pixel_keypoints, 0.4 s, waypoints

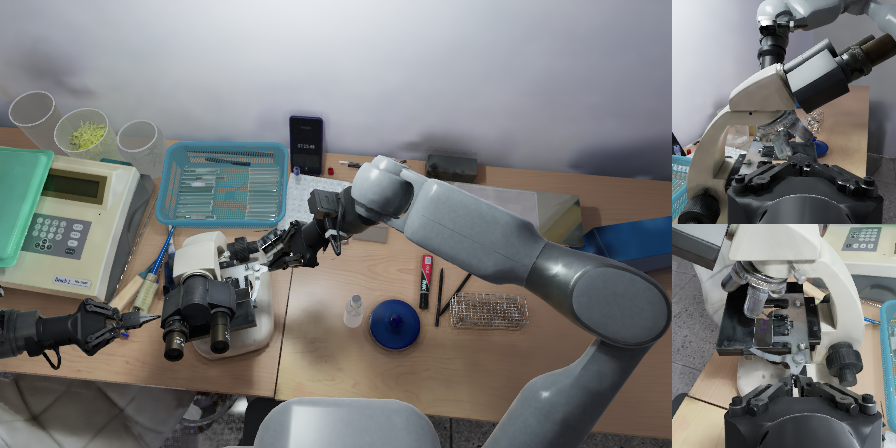R -124 84 942, -65 47 60, -23 -87 43, 9. L -311 161 840, 94 -9 34, 24 87 -43, 0. Camera 1069, 1 -45 -89

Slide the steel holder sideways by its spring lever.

R469525499433573501431558497 L244655500
